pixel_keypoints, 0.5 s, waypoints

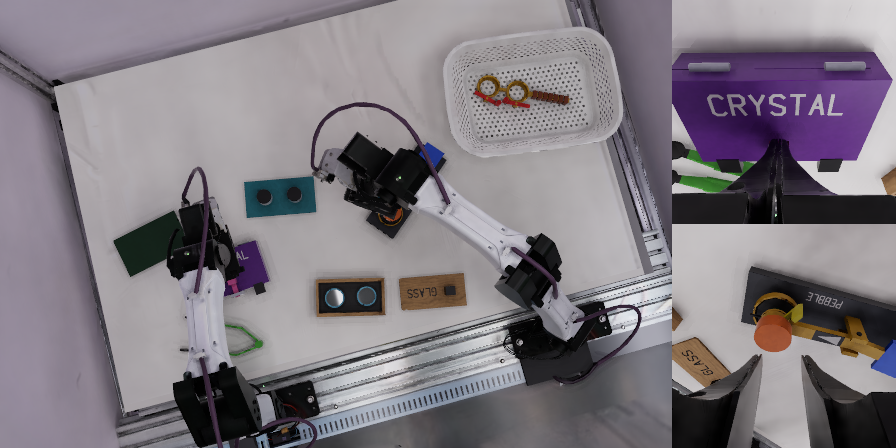R 95 -49 1212, -18 7 98, 33 -93 12, 24. L -215 93 1264, -4 1 100, 94 -33 4, 0. Camera 1322, 0 -9 -100

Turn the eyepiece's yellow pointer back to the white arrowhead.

R560452514540466515553445512
